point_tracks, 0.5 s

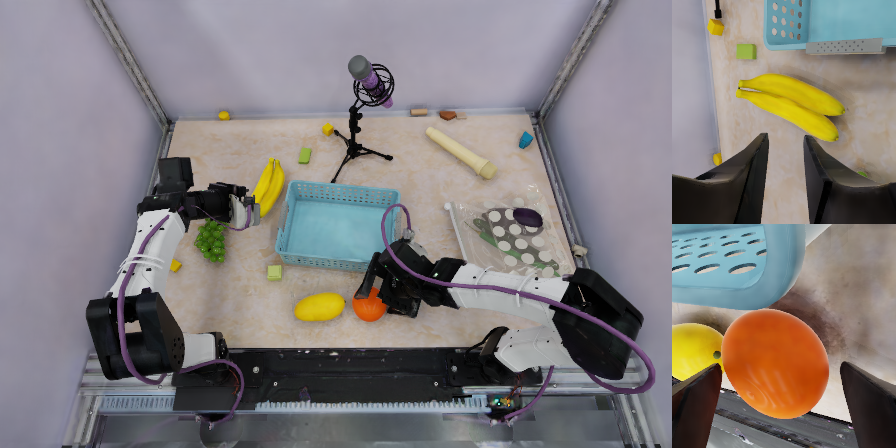R 93 177 952, -37 17 91, 86 43 27, 87. L -210 -62 941, 68 -13 72, -3 98 21, 27. Camera 964, -3 -48 -87
0: (402.7, 300.4, 0.842)
1: (356.5, 291.4, 0.937)
2: (394.8, 308.8, 0.966)
10: (196.3, 202.2, 0.855)
11: (244.7, 207.2, 0.946)
12: (244.4, 187.0, 0.936)

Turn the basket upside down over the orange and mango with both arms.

0: (411.9, 299.0, 0.804)
1: (362.8, 290.0, 0.899)
2: (402.7, 308.1, 0.928)
10: (196.3, 202.2, 0.854)
11: (244.8, 207.0, 0.946)
12: (244.5, 187.2, 0.936)
